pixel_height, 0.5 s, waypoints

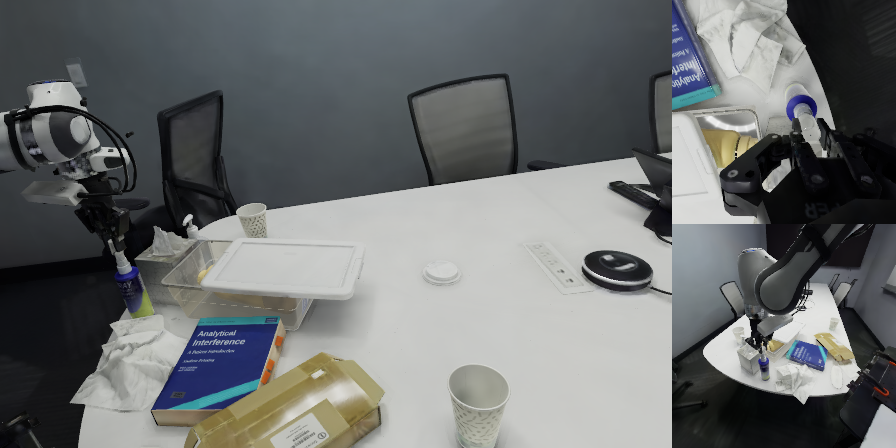R -533 424 834, 0 100 -1, -92 1 38, 25. Camera 635, -5 46 89, 99 11 0

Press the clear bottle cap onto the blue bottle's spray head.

R115244211500500500475
